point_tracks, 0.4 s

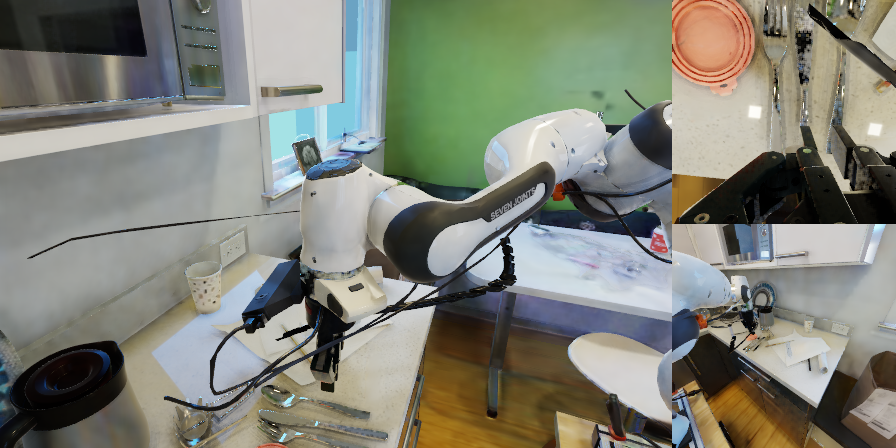R -10 246 603, -3 92 39, 22 -37 90, 19. Camera 556, 0 -93 -36
0: (331.2, 316.0, 0.556)
1: (326.6, 387.9, 0.585)
2: (332.5, 369.7, 0.620)

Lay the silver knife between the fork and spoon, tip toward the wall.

0: (334.2, 298.3, 0.551)
1: (331.6, 373.4, 0.576)
2: (336.9, 355.7, 0.612)
